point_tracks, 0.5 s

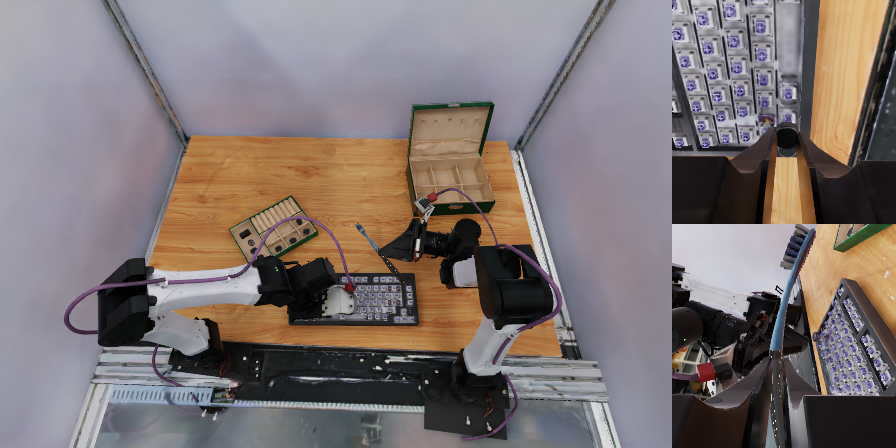R 116 63 894, -98 -16 11, 7 21 98, 9. L -67 215 905, 35 43 83, -1 89 -46, 14. Camera 954, -3 -51 -86
0: (433.5, 258.4, 0.881)
1: (384.1, 249.1, 0.880)
2: (383.4, 250.8, 0.908)
10: (286.1, 298.7, 0.805)
11: (308.4, 318.6, 0.897)
12: (309.0, 304.6, 0.913)

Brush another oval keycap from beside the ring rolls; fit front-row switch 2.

0: (432.9, 258.6, 0.881)
1: (383.2, 250.0, 0.884)
2: (382.8, 251.2, 0.903)
10: (285.3, 299.7, 0.811)
11: (306.7, 315.8, 0.907)
12: (307.1, 307.8, 0.916)
